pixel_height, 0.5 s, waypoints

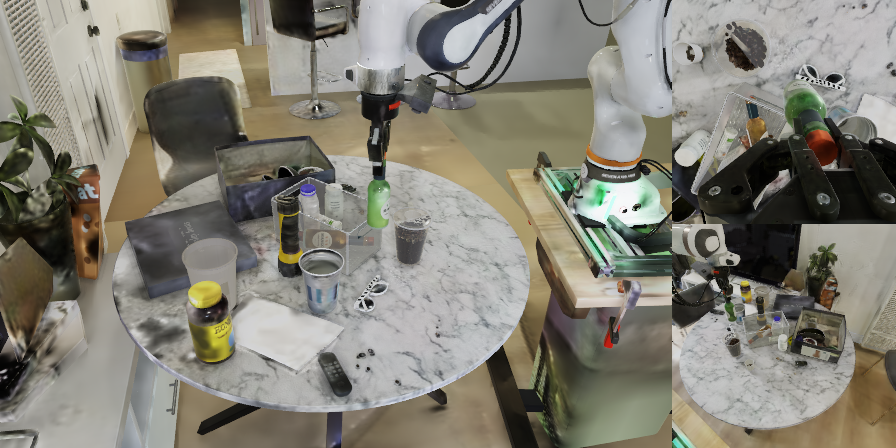R 90 497 987, 3 100 0, -24 1 -97, 25. Camera 797, 0 54 84, 100 0 0

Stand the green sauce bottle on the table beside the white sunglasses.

R421211228499503503475
